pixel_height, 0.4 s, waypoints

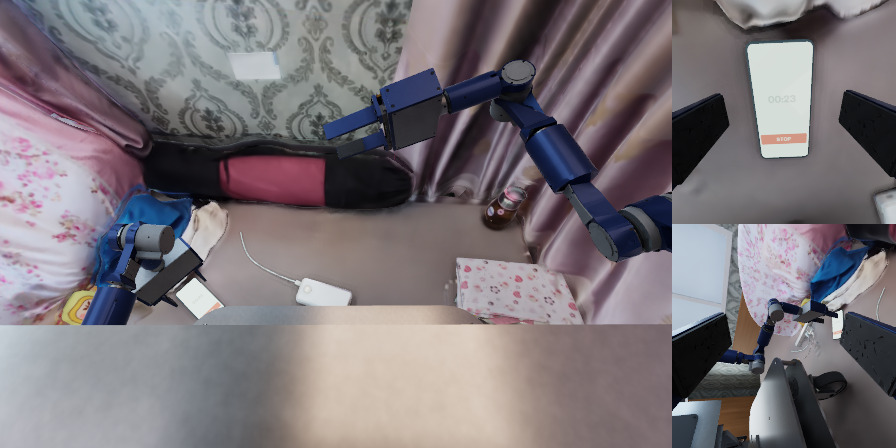R 3 417 412, -94 30 -17, 22 91 36, 85. L -404 826 281, -1 100 1, 66 0 75, 86. Base. Camera 901, -1 86 50, 100 1 0

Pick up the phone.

R339142483500500500501 L196298019499498500501
